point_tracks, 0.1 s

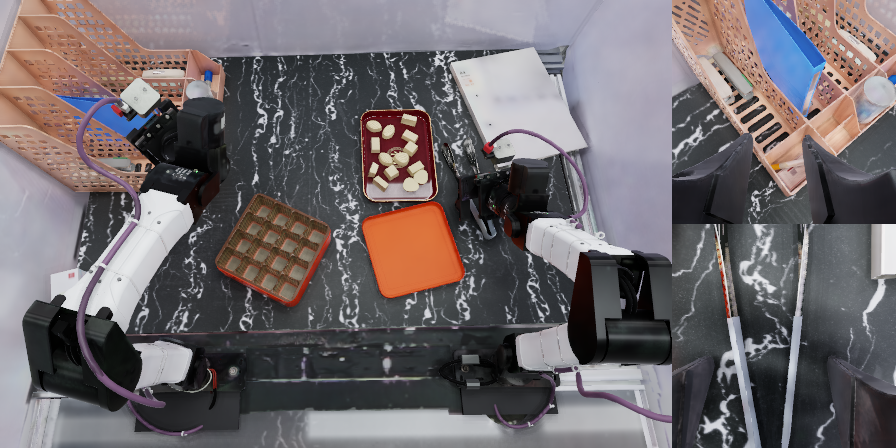R 317 -58 949, -17 -39 90, 97 -22 8, 86. L -318 -154 761, -75 -47 47, 61 -76 22, 39. Camera 894, -1 -34 -94
0: (506.1, 218.7, 0.840)
1: (455.2, 203.4, 0.944)
2: (500.0, 193.1, 0.953)
10: (198.6, 164.9, 0.705)
11: (170.1, 126.4, 0.768)
12: (146.8, 150.0, 0.754)

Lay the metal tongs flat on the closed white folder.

0: (504.9, 218.6, 0.841)
1: (454.5, 203.2, 0.945)
2: (499.5, 193.2, 0.954)
10: (201.9, 165.9, 0.714)
11: (174.3, 127.9, 0.779)
12: (150.7, 151.3, 0.765)
